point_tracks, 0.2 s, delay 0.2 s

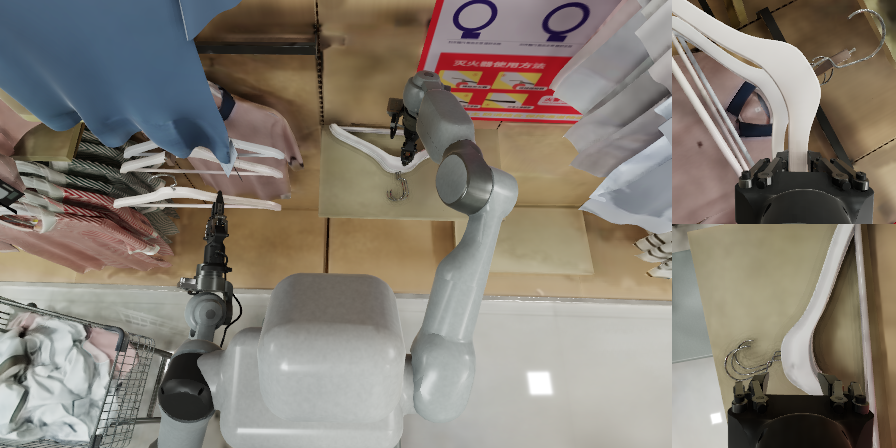R 206 -204 1334, 1 33 94, 19 -93 33, 64. L -291 -69 1119, 1 -98 21, 46 -18 -87, 24. Camera 1312, -1 -34 -94
0: (412.1, 133.8, 1.220)
1: (403.9, 167.5, 1.320)
2: (407.9, 142.6, 1.347)
10: (215.3, 243.9, 1.094)
11: (220.8, 194.0, 1.100)
12: (216.7, 198.1, 1.139)

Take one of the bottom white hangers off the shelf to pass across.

0: (407.0, 135.9, 1.242)
1: (399.3, 169.2, 1.342)
2: (403.4, 144.3, 1.369)
10: (216.2, 239.1, 1.095)
11: (220.3, 190.8, 1.115)
12: (218.2, 193.0, 1.132)
